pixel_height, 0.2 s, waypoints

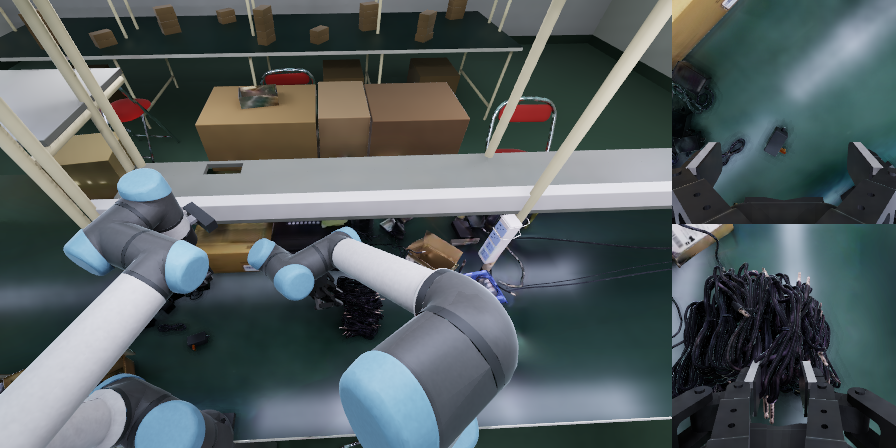R 0 813 426, 64 76 -1, -1 0 -100, 26. L -355 650 418, 0 100 1, 78 1 -63, 85. Camera 967, 0 75 66, 100 0 0

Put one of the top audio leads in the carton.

R338293172504500504475 L198269317
